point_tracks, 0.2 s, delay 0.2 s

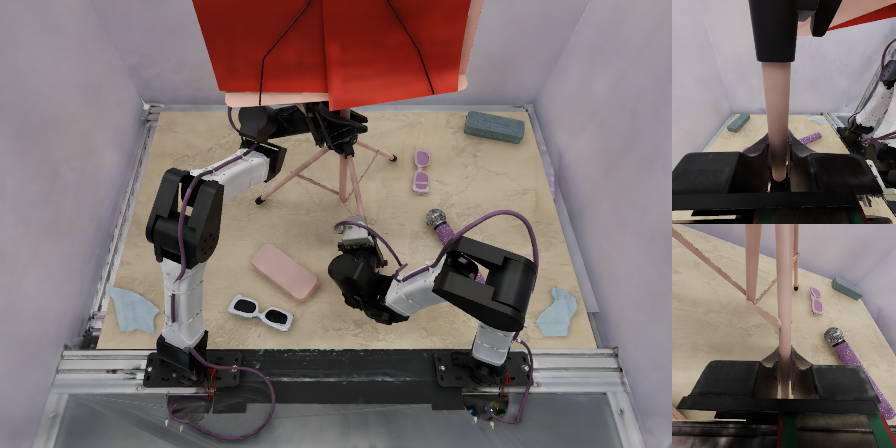R 78 26 970, 11 -77 63, 94 -12 -31, 11. L 48 -200 829, 97 -11 -23, -2 85 -52, 17. Camera 944, 0 -49 -87
0: (366.3, 279.6, 0.895)
1: (363.2, 235.9, 0.975)
2: (376.5, 234.4, 0.965)
10: (302.3, 132.3, 0.856)
11: (360.4, 129.1, 0.819)
12: (360.3, 115.6, 0.838)

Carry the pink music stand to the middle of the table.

0: (367.5, 281.9, 0.897)
1: (367.6, 238.0, 0.976)
2: (375.9, 237.0, 0.970)
10: (303.2, 137.7, 0.865)
11: (360.8, 133.6, 0.834)
12: (361.0, 126.4, 0.845)
